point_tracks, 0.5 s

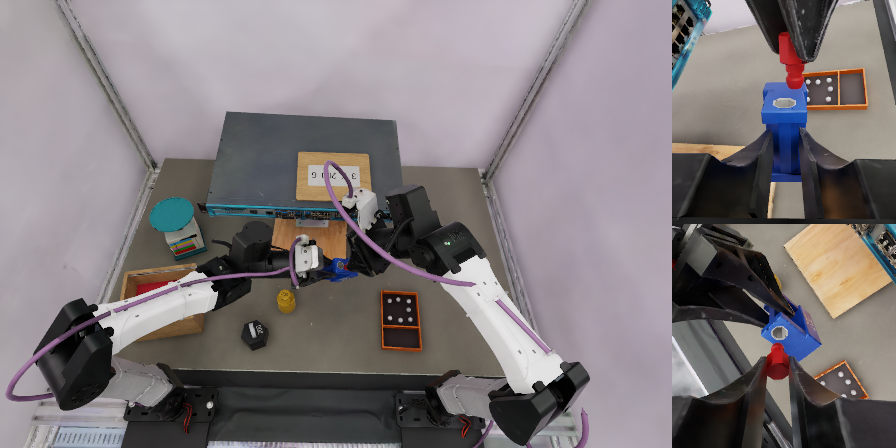R 36 76 766, -69 10 72, 56 -55 62, 19. L -11 98 825, 96 4 29, 7 94 -34, 22. Camera 964, 3 -57 -82
0: (401.3, 259.1, 0.680)
1: (348.4, 267.0, 0.754)
2: (358.7, 255.3, 0.778)
10: (276.5, 268.5, 0.791)
11: (331.6, 277.9, 0.818)
12: (330.4, 259.3, 0.832)

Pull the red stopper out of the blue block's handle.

0: (401.6, 258.4, 0.677)
1: (350.1, 262.2, 0.755)
2: (355.3, 256.1, 0.768)
10: (277.4, 268.5, 0.790)
11: (332.4, 273.4, 0.819)
12: (331.9, 264.5, 0.826)
